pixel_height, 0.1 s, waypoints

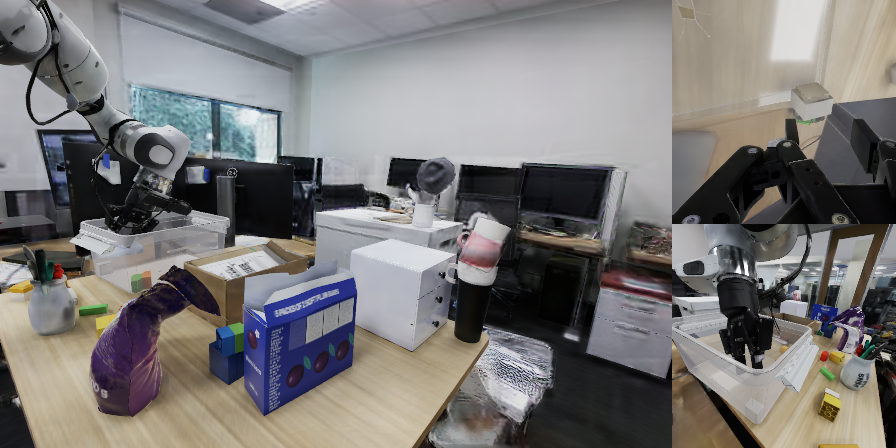R -581 267 864, -42 88 -21, -46 -41 -79, 44. Camera 359, 1 21 98, 100 -6 0

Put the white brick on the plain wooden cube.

R119245081499492501499
